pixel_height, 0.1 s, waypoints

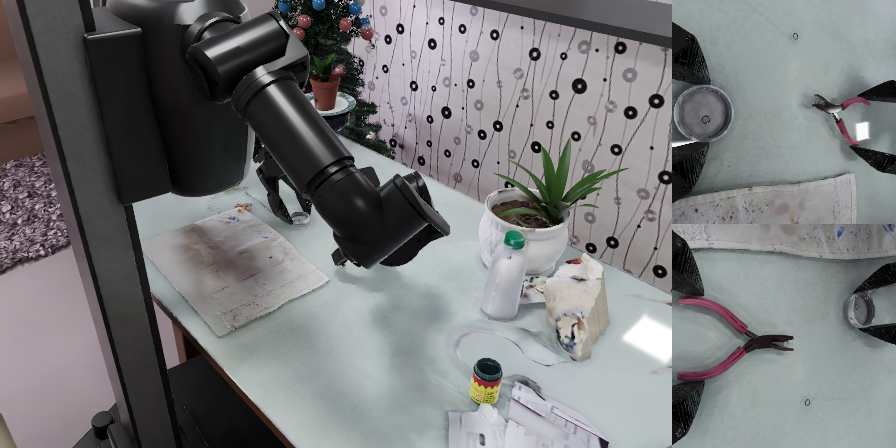R 41 788 1106, -28 79 55, 89 0 45, 71. L -92 791 1286, 44 71 -55, -78 0 -63, 48. Camera 803, 0 53 85, 100 0 0

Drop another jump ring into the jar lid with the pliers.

R345253017501499500495 L299218012500499500492
